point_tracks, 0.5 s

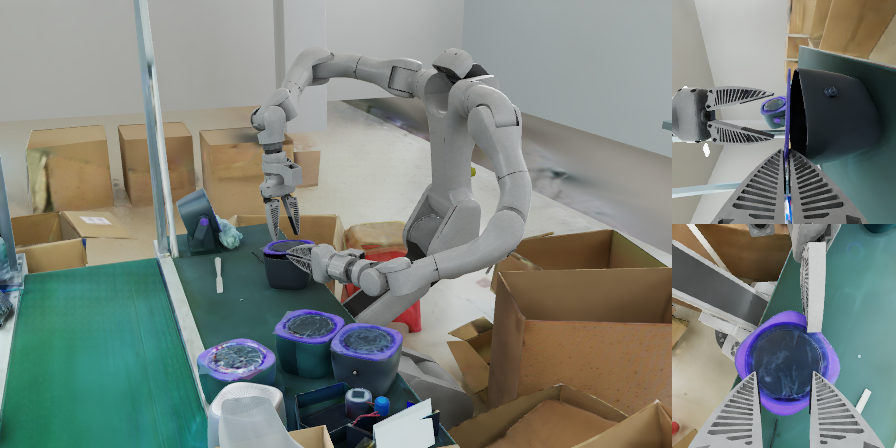R -147 27 1993, 12 97 22, -73 24 -64, 68. L -124 83 1919, -71 -15 69, 7 96 28, 4. Camera 858, 0 -94 -34
0: (279.8, 193.0, 1.966)
1: (297.3, 229.5, 2.021)
2: (273.8, 236.9, 1.965)
10: (321.4, 261.8, 1.836)
11: (292.4, 257.6, 1.922)
12: (291.6, 249.4, 1.916)

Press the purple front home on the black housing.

0: (279.5, 195.5, 1.966)
1: (296.9, 231.9, 2.020)
2: (273.2, 239.5, 1.962)
10: (321.5, 261.9, 1.836)
11: (292.4, 257.0, 1.922)
12: (291.8, 250.3, 1.917)
